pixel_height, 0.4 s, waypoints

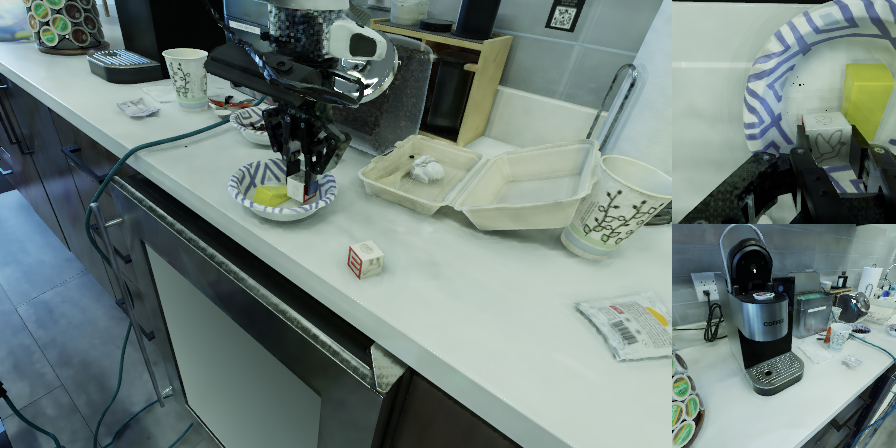R -28 263 479, -1 100 0, -77 -1 64, 31. Camera 302, 4 57 82, 100 -7 0

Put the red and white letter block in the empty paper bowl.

R304182037499499499515
